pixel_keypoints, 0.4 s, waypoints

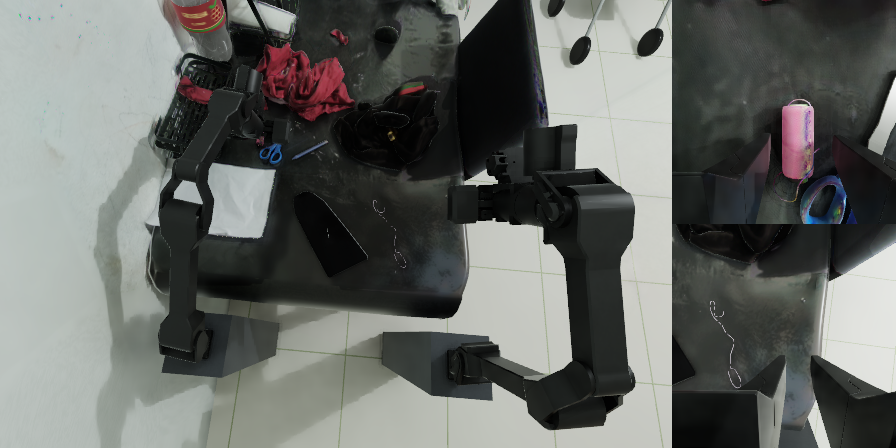R 275 -41 619, -3 -11 99, 100 -4 3, 16. L -210 -244 939, 3 -1 100, 99 12 -2, 38. Camera 847, 1 -31 -95

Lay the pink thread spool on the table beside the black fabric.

R687472500637467500659466500 L414351509437372508414367508
